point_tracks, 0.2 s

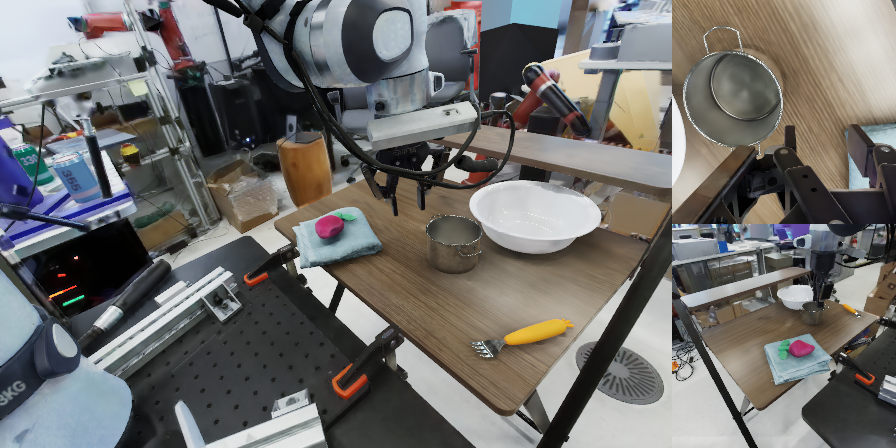R 125 -32 566, 19 83 53, -98 20 3, 42. Camera 420, -15 -83 -53
0: (402.4, 138.6, 0.503)
1: (425.9, 201.9, 0.565)
2: (390.4, 209.3, 0.567)

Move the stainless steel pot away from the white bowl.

0: (415.7, 138.7, 0.499)
1: (433.2, 203.5, 0.563)
2: (400.3, 209.6, 0.562)
